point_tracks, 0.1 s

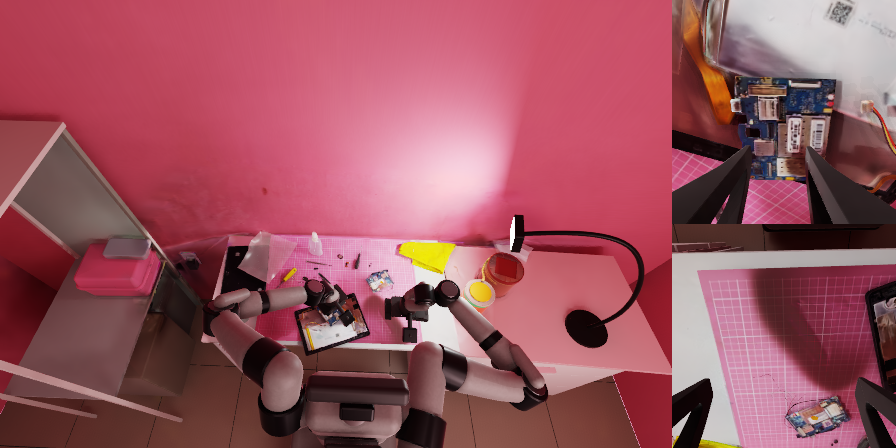R 223 308 1170, -2 55 83, -100 -5 1, 89. L -17 308 1279, 1 57 82, -79 50 -35, 35. Camera 1275, 0 -57 -82
0: (409.8, 303.3, 1.070)
1: (419.2, 317.3, 1.169)
2: (386.4, 315.4, 1.171)
10: (330.7, 295.1, 1.180)
11: (325.3, 312.9, 1.269)
12: (337.2, 304.1, 1.288)

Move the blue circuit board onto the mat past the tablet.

0: (409.8, 303.3, 1.070)
1: (419.3, 317.3, 1.169)
2: (386.5, 315.4, 1.171)
10: (330.7, 296.2, 1.188)
11: (320.7, 317.3, 1.270)
12: (341.7, 301.7, 1.303)
